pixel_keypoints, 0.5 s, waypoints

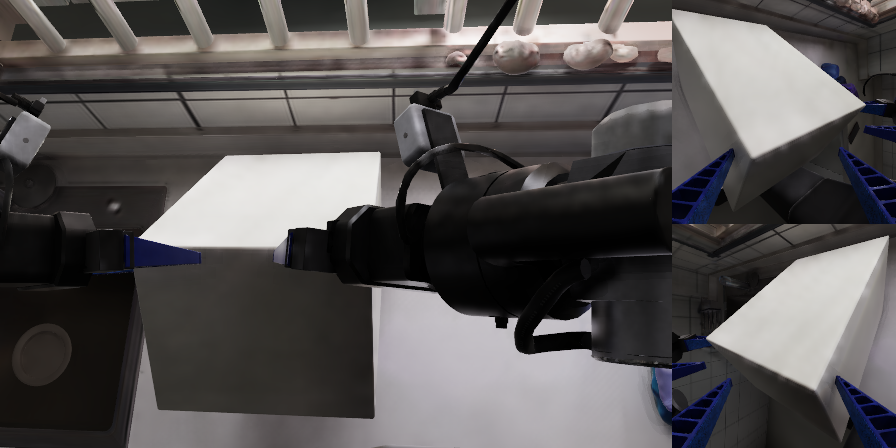R -2 31 524, -57 2 82, 82 13 56, 103. L -156 32 539, 74 3 67, 67 -12 -73, 103. Camera 861, -10 -36 -93

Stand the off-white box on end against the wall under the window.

R570491498413467491531490498 L170491500352468494293490499
